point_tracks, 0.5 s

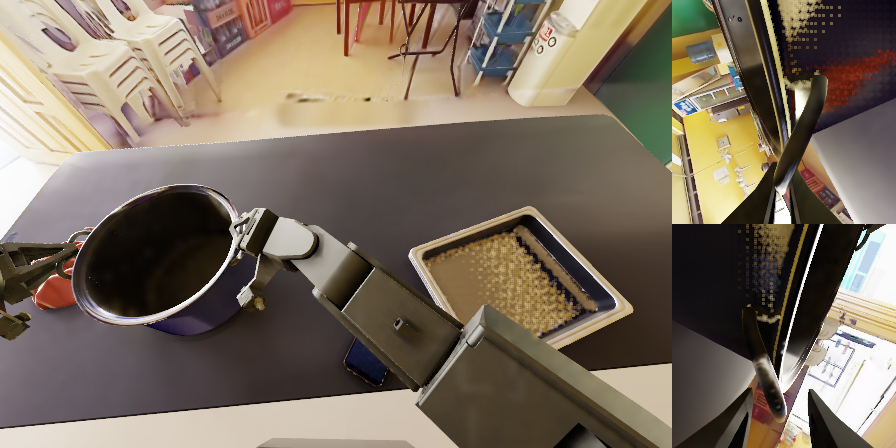R -159 15 455, -80 -15 59, -48 -45 -76, 38. L -457 46 446, 67 -37 64, -39 56 73, 8. Camera 564, -3 -55 -84
0: (292.6, 246.0, 0.385)
1: (256.2, 239.1, 0.477)
2: (231.4, 225.0, 0.433)
10: (-44.8, 287.9, 0.369)
11: (71.0, 254.7, 0.456)
12: (65.2, 246.7, 0.436)

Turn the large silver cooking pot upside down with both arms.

0: (293.5, 244.2, 0.387)
1: (254.9, 236.0, 0.475)
2: (235.5, 224.8, 0.440)
10: (-44.5, 287.8, 0.369)
11: (70.5, 253.6, 0.454)
12: (66.3, 247.9, 0.439)
